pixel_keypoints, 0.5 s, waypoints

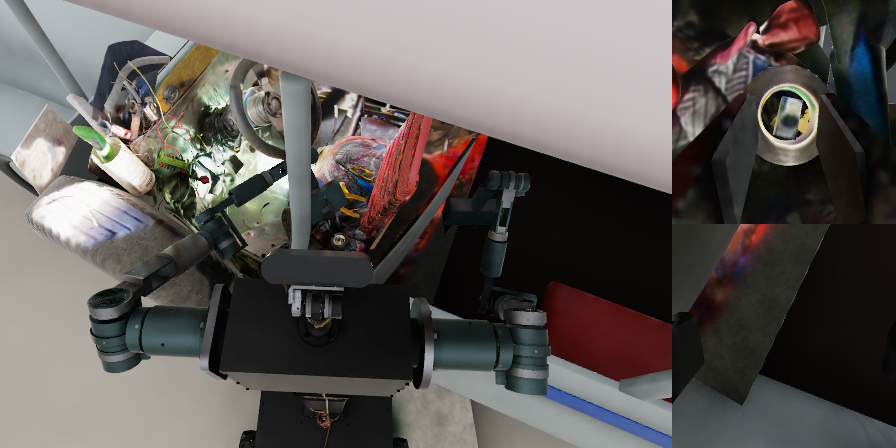R 391 15 1271, -2 45 89, 100 1 2, 80. L 0 23 1345, 41 81 42, -85 51 -15, 26. Camera 1263, 1 -47 -88

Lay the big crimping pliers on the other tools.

R636480500 L484459486494508487504499486
